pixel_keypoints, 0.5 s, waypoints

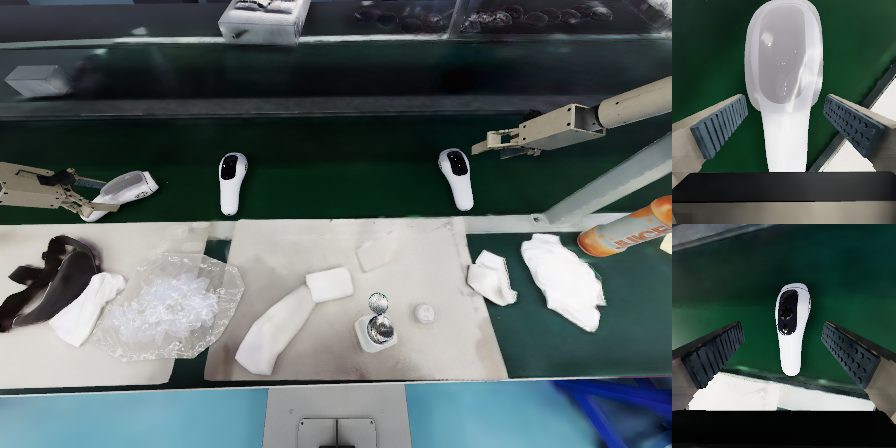R 358 -169 541, -26 -1 96, 96 3 26, 76. L -600 -73 609, 29 4 96, 63 75 -22, 75. Base. Head 0 63. Camera 527, 0 -45 -89

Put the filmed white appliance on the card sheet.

R708366500635390502665397498 L217448523286472527278450511 B500500500
